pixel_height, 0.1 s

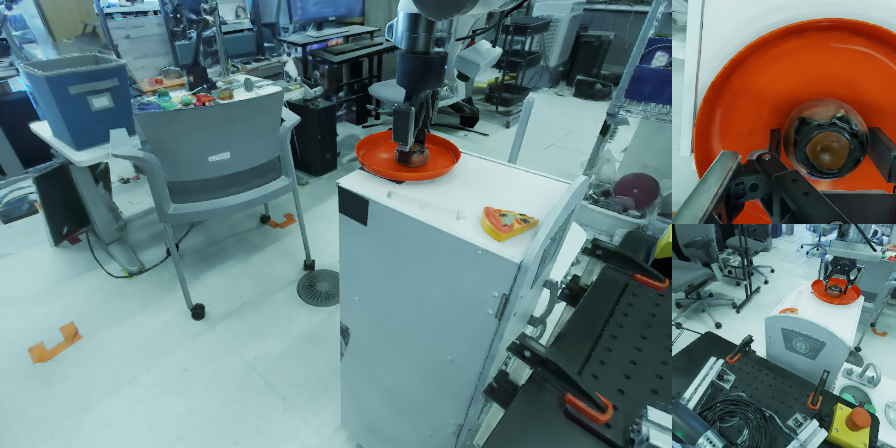R 129 267 601, -1 100 -1, -50 -1 -86, 65. Camera 285, -1 57 82, 100 1 0

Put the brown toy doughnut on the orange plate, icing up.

R412151022501500500522
